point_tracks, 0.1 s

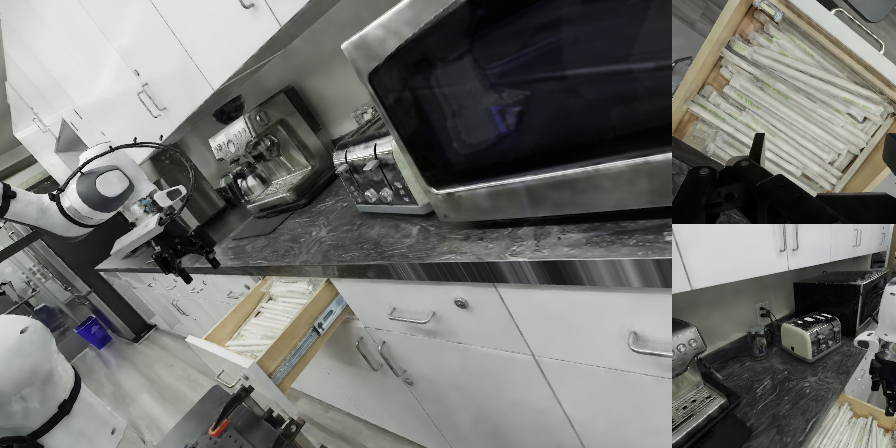R -304 118 936, 54 78 31, -83 43 35, 85. Camera 333, -53 -78 -32
0: (169.8, 234.9, 0.898)
1: (220.9, 266.3, 0.918)
2: (188.3, 283.8, 0.954)

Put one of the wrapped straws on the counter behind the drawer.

0: (183.0, 242.2, 0.916)
1: (227.0, 274.9, 0.949)
2: (205.4, 288.1, 0.958)
